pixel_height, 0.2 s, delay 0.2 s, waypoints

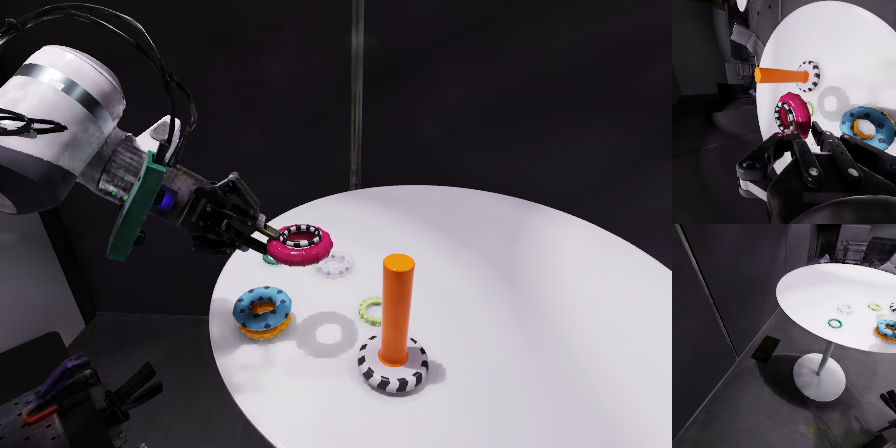R -107 296 493, 83 55 2, -55 83 -2, 26. Camera 481, -1 48 88, 100 2 0

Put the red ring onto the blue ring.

R243262139500504496474
